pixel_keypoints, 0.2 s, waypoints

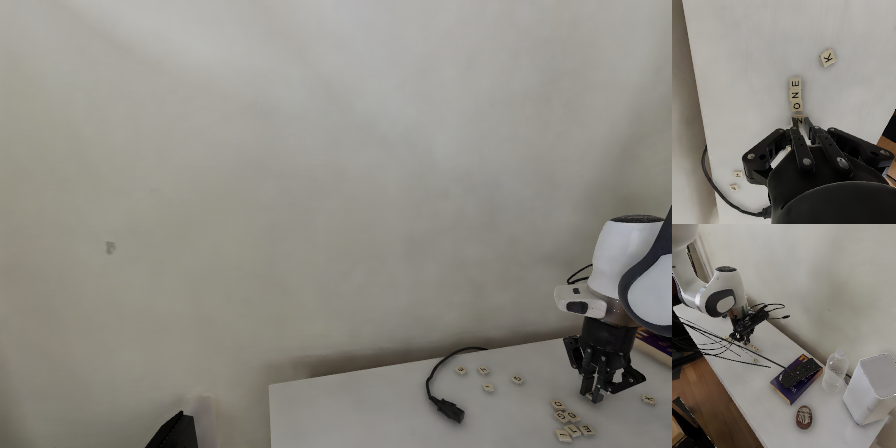R 488 319 665, 1 96 30, 35 28 -90, 17. Camera 529, -1 -95 -30

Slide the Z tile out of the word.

R785678430764758424775771445
